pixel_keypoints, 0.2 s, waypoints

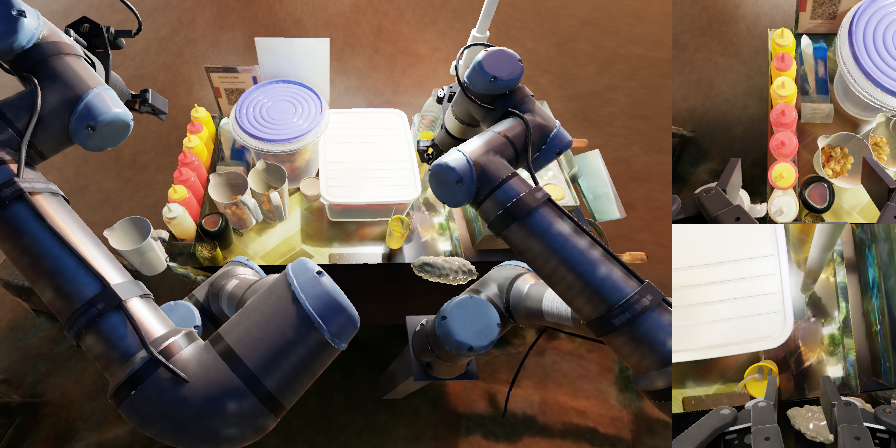R 239 -135 817, -1 31 95, 100 8 -2, 33. L -398 -220 714, -3 3 100, 100 -1 3, 87. Camera 936, 2 -52 -86

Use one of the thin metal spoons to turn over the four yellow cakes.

R590398554567440542592443540
